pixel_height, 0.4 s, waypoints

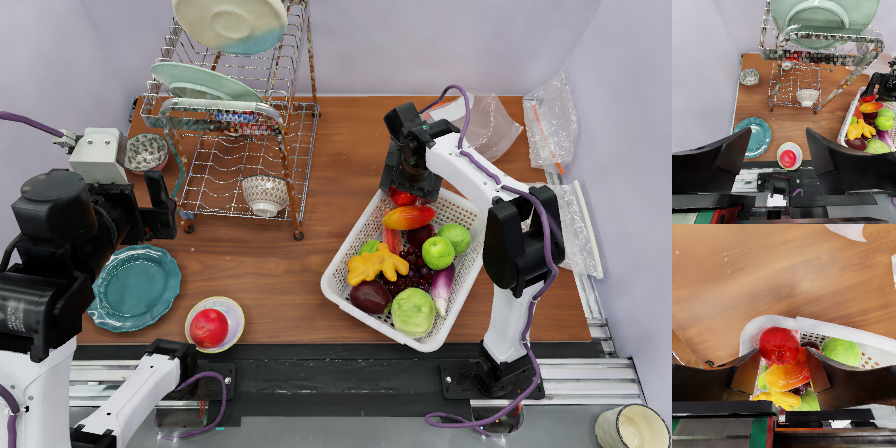R 165 848 553, 10 93 35, 96 0 -28, 70. L -284 566 355, 0 42 91, 100 1 0, 86. Camera 954, 1 87 49, 100 -1 0

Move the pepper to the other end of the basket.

R411182156500500499499 L162205378494516501500
